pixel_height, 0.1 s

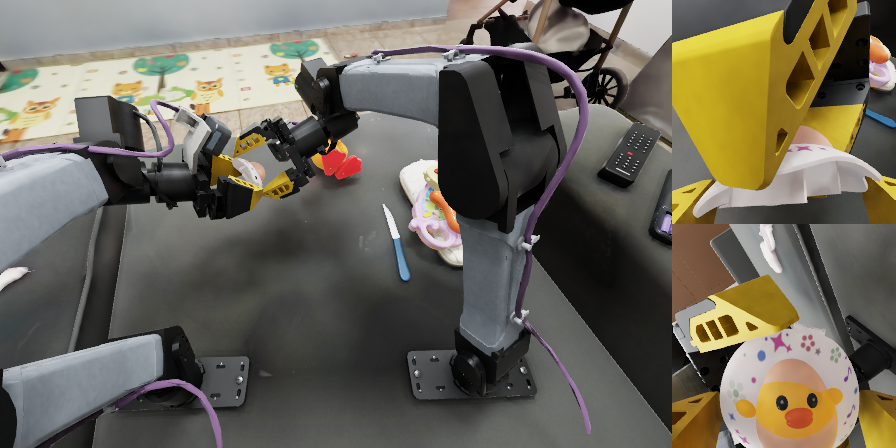R -128 345 343, -84 30 -45, 47 82 -32, 66. L -138 355 334, 79 41 45, 56 -18 -81, 69. Camera 529, 2 82 57, 100 -3 0

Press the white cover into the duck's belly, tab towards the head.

R253172184500500500495 L247180173500500500495
